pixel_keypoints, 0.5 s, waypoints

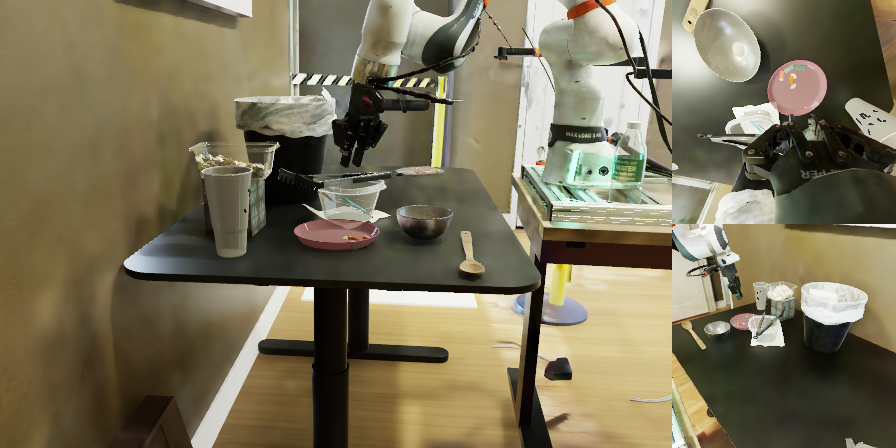R 32 -135 1280, -23 87 44, -77 11 -63, 31. Camera 388, 0 -96 -27

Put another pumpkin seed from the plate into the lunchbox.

R533401509524472511509476514
